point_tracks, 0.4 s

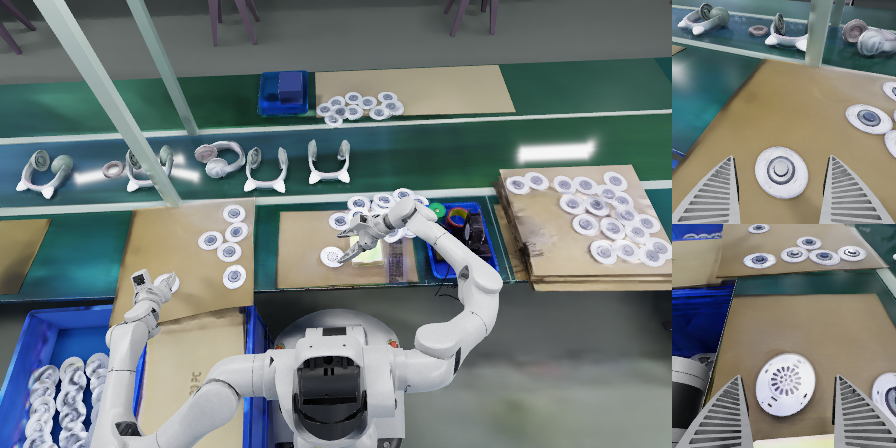R 16 90 1522, -67 40 63, -1 -85 53, 97. L -617 197 1426, -28 -20 94, 92 -35 20, 100. Camera 1414, -3 -53 -85
0: (363.3, 236.0, 1.447)
1: (340.5, 262.5, 1.491)
2: (340.1, 234.7, 1.553)
10: (153.2, 293.3, 1.313)
11: (175.2, 274.6, 1.438)
12: (140.5, 287.5, 1.414)

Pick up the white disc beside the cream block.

0: (360.2, 238.5, 1.459)
1: (337.7, 264.8, 1.504)
2: (337.4, 237.1, 1.565)
10: (153.1, 293.3, 1.313)
11: (175.2, 274.5, 1.438)
12: (140.4, 287.5, 1.414)
